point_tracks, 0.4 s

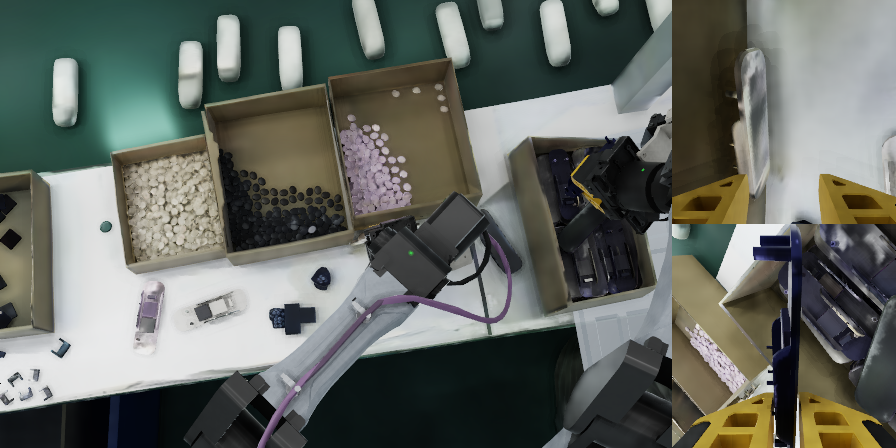R 313 -53 1001, -38 -10 92, 65 68 34, 8. L 70 38 1077, -10 -10 99, 26 96 12, 30. Camera 1107, 0 -24 -97
0: (657.6, 187.4, 0.890)
1: (579.8, 174.1, 0.996)
2: (591.8, 189.6, 1.005)
10: (404.8, 265.4, 0.958)
11: (392.9, 269.8, 1.080)
12: (383.6, 234.2, 1.074)

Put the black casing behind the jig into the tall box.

0: (650.2, 192.9, 0.910)
1: (576.4, 181.7, 1.017)
2: (584.9, 192.6, 1.023)
10: (398.0, 253.0, 0.971)
11: (386.9, 258.6, 1.092)
12: (378.0, 223.3, 1.086)
